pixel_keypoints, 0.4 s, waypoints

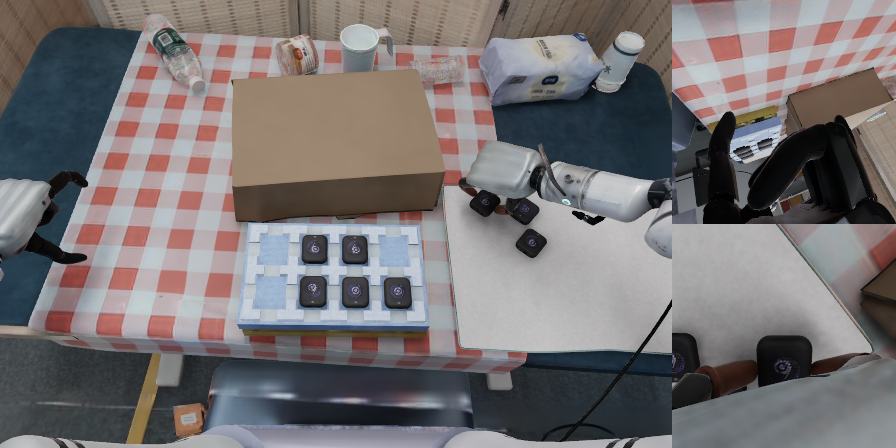R 265 -42 812, -2 50 86, -73 -60 33, 39, tips -5 90 127, -14 122 156, -17 76 90, -33 82 79, -47 83 64. L -377 -4 676, 65 8 76, -8 -98 17, 98, tips 32 70 140, 41 157 143, 33 86 79, 49 84 69, 60 88 52. Camera 723, 2 -50 -87

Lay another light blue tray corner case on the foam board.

R670410524657481525639461517t500500500
